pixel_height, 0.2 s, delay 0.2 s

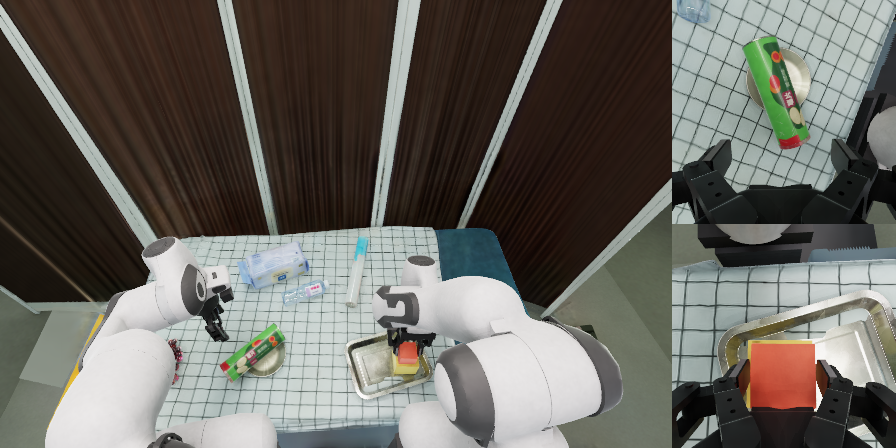R 210 1031 382, -1 93 -36, -100 0 1, 58. L -314 894 404, 17 98 -8, 38 -14 -91, 85. Camera 1139, 0 76 65, 100 0 0

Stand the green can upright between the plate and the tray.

R410345133502500500527 L219340174488466483500
